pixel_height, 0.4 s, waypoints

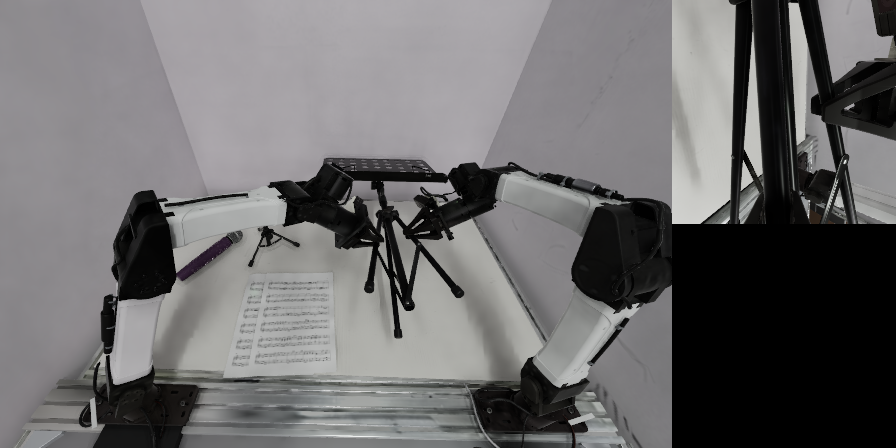R 197 457 496, -82 57 -2, -57 -82 -1, 13. L 109 448 460, 81 58 8, 59 -81 -4, 14. Camera 676, 1 66 76, 100 -2 0

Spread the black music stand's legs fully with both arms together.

R410232221501500500487 L377239229501500500486
